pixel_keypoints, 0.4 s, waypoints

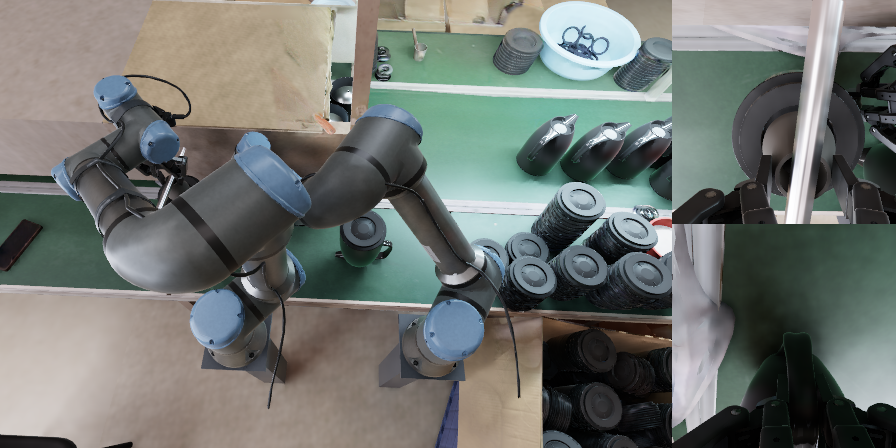R -359 -51 1191, -50 49 72, 22 87 -44, 19. L -442 -118 1030, -1 47 89, 100 3 0, 43. Camera 1128, 1 -46 -89

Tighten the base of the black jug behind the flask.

R397442501385471497386479504 L320394503342436502333435502
